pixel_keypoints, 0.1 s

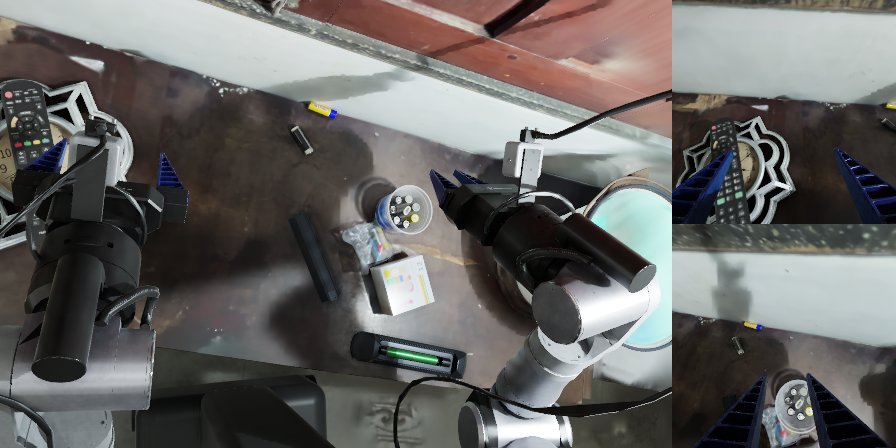R 160 -72 781, -41 -59 70, 88 -4 48, 42. L -255 -83 625, -14 -74 66, 94 11 32, 103. Camera 866, 33 -9 -94

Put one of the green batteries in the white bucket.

R662498508595438519618441512
